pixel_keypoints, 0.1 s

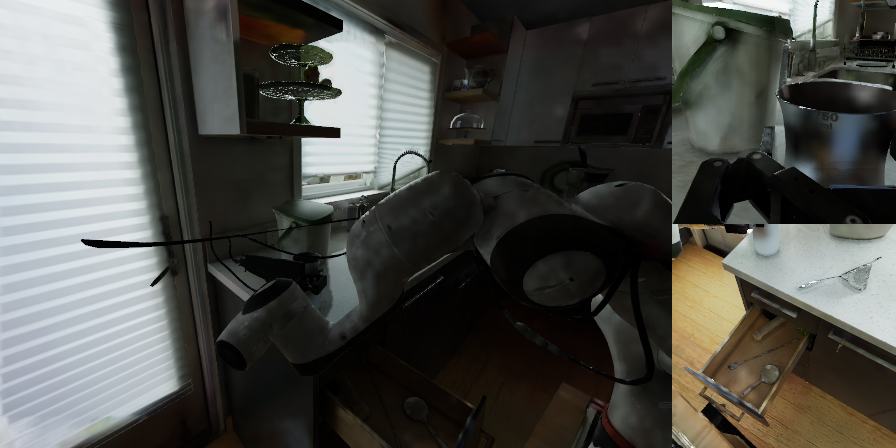R -81 127 776, 29 -29 91, 96 10 -27, 85. Camera 466, 2 -96 -28

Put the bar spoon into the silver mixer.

R448604464451565471487576464
